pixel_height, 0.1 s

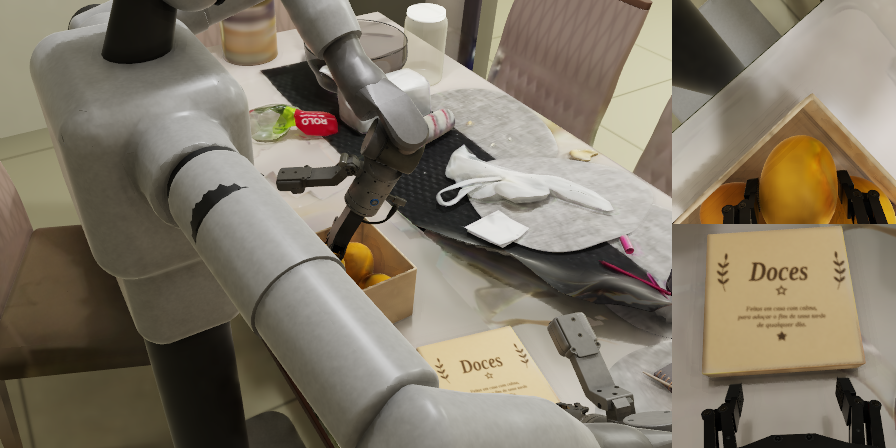R 262 746 519, -19 71 68, 96 0 26, 72. L -22 739 822, -41 91 6, 13 0 99, 59. Camera 830, 0 63 78, 100 0 0

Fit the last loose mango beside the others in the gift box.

R535416084500500500501 L320272064500499501483
